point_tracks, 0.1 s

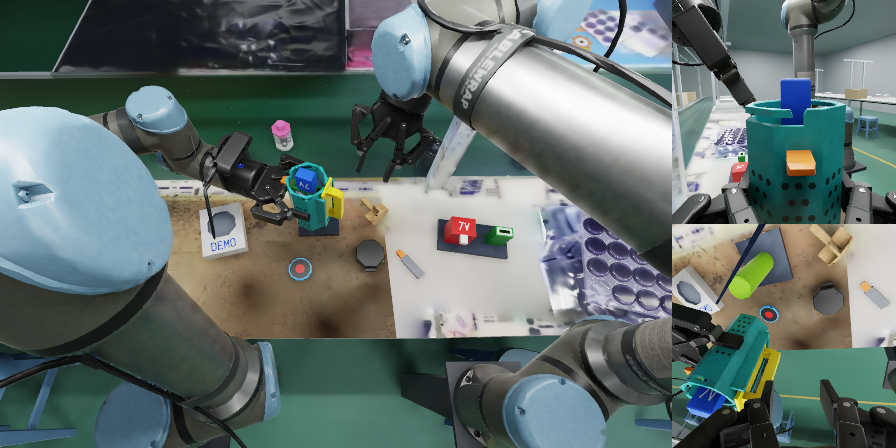R 65 -93 539, -32 78 55, 94 32 9, 46. L -40 -44 587, 93 33 -16, -37 85 -39, 69. Camera 749, -1 -41 -91
0: (403.7, 101.5, 0.473)
1: (355.6, 163.9, 0.536)
2: (391.3, 176.7, 0.542)
10: (258.0, 181.1, 0.606)
11: (305.2, 220.8, 0.570)
12: (323.8, 181.9, 0.604)

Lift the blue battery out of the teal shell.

0: (362.2, 76.1, 0.459)
1: (319.7, 147.1, 0.513)
2: (357.7, 160.4, 0.510)
10: (258.0, 181.1, 0.606)
11: (309.6, 211.6, 0.577)
12: (319.9, 190.2, 0.596)
